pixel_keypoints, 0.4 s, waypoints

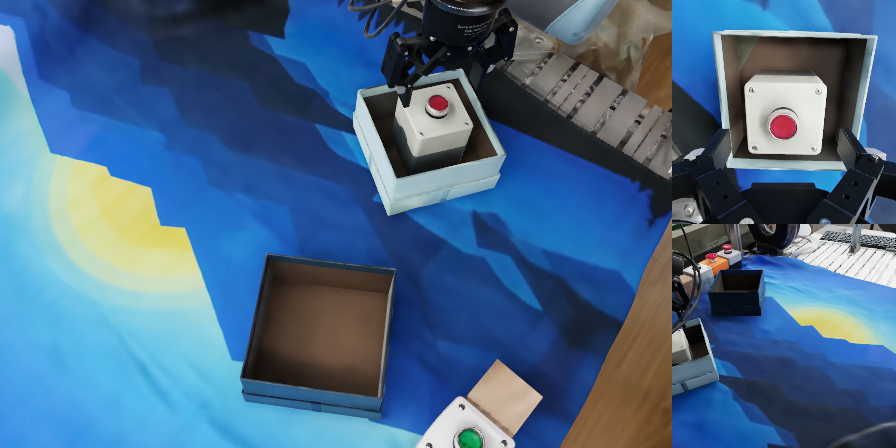R 125 -158 822, -3 49 87, -95 26 -18, 89. Camera 755, 3 -49 -87

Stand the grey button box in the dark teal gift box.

R614249565635334556556362557
